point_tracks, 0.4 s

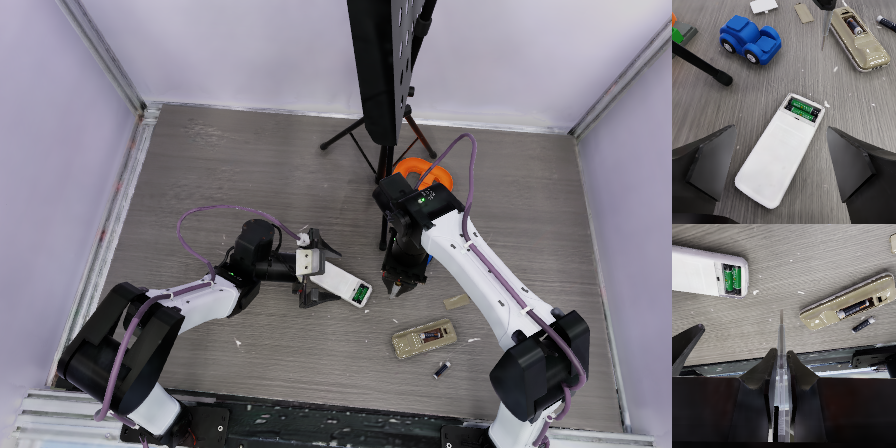R 113 121 787, -2 46 89, 95 29 -12, 10. L 0 105 845, 97 9 23, -1 94 -35, 85. Camera 892, 1 -40 -92
0: (406.0, 263.6, 0.680)
1: (387.6, 284.7, 0.788)
2: (402.7, 289.5, 0.785)
10: (277.7, 271.3, 0.817)
11: (336.0, 300.9, 0.827)
12: (336.3, 250.7, 0.864)

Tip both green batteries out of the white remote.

0: (405.9, 263.7, 0.680)
1: (390.0, 285.6, 0.788)
2: (400.1, 288.8, 0.785)
10: (277.8, 260.2, 0.840)
11: (328.0, 300.3, 0.841)
12: (337.9, 252.2, 0.884)
